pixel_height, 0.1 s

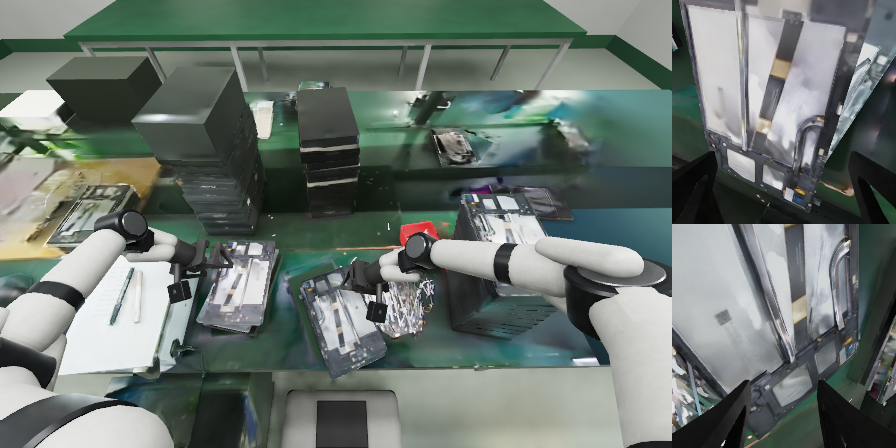R 34 667 270, -57 82 1, -82 -57 -4, 42. L -321 633 308, 40 91 8, -91 41 -9, 87. Camera 751, -1 81 58, 100 1 0

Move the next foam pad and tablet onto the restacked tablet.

R368291095497499501499 L216269119500500500499
